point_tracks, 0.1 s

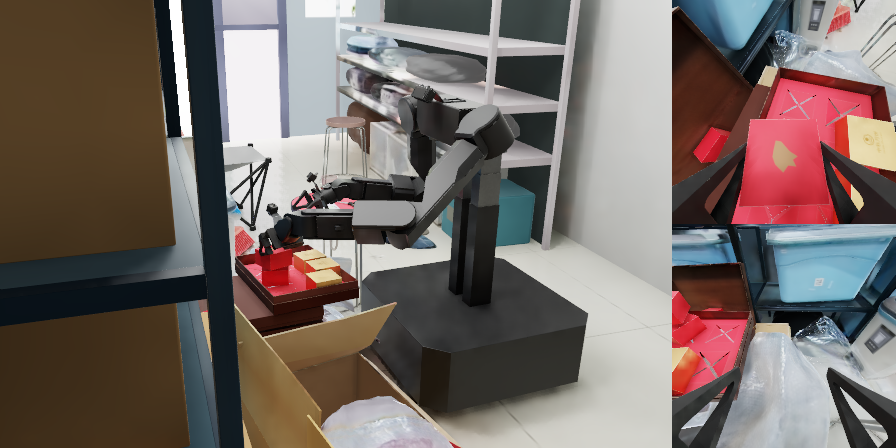R -128 -47 2224, -86 48 -17, -35 -31 89, 99. L -189 76 1893, -47 49 73, 76 -19 62, 80. Camera 829, 0 -94 -34
0: (329.1, 194.7, 2.245)
1: (304.9, 215.6, 2.172)
2: (294.9, 206.0, 2.277)
10: (289.7, 230.0, 1.805)
11: (286.6, 245.8, 1.924)
12: (259.3, 253.1, 1.863)

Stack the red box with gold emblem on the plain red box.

0: (329.1, 194.6, 2.245)
1: (304.9, 215.6, 2.171)
2: (294.9, 205.9, 2.277)
10: (290.4, 231.9, 1.813)
11: (287.8, 247.7, 1.931)
12: (261.0, 255.1, 1.872)
